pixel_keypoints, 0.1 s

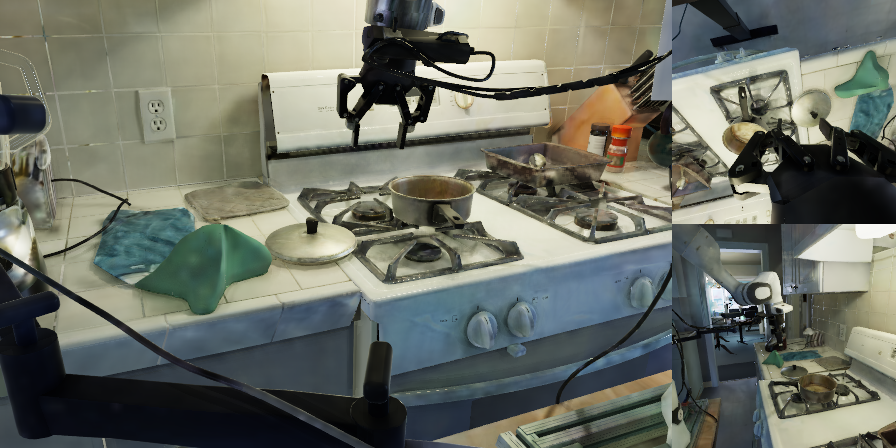R 63 -122 831, -10 87 48, -98 -1 -19, 68. Camera 395, 0 -93 -37

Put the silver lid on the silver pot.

R497308547519415550469416560
